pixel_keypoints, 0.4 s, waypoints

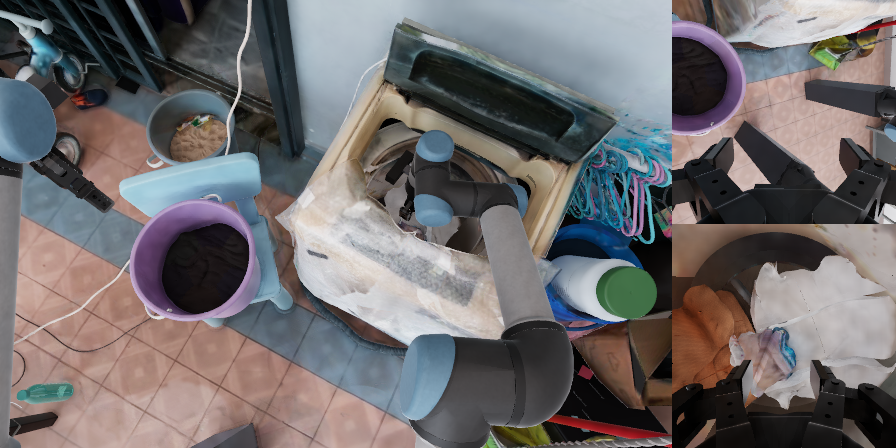R 208 -42 1150, -1 43 90, 60 -72 34, 48. L -359 -41 633, 40 57 72, 69 33 -64, 85. Camera 1666, 0 -32 -95

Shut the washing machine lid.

R599398341579458354597425360 L187374500274475497250444502
